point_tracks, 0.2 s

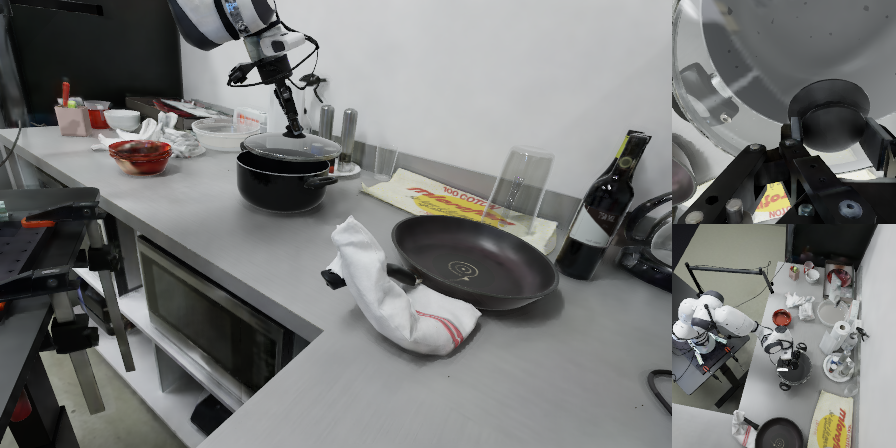R -101 -242 844, 28 81 52, -26 -46 85, 47. Camera 360, 12 -89 -43
0: (278.1, 77.7, 0.781)
1: (297.8, 130.2, 0.815)
2: (293.6, 124.4, 0.872)

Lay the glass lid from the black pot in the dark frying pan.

0: (293.5, 72.6, 0.747)
1: (311.0, 126.1, 0.798)
2: (308.7, 123.8, 0.821)
